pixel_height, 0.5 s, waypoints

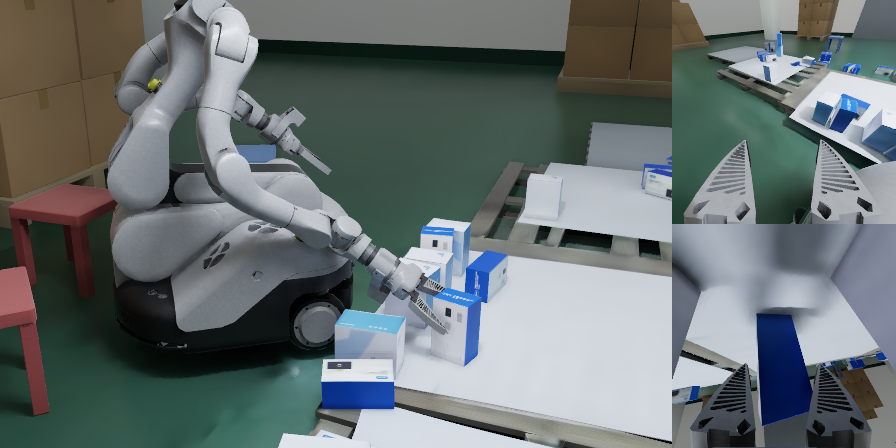R 284 843 1646, 81 54 -23, 38 -18 91, 118. L -45 642 2317, 74 63 23, 28 2 -96, 119. Base. Camera 948, 0 34 94, 100 0 0

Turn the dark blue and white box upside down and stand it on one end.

R430275206501501499502 L322165306500500500499 B500500500
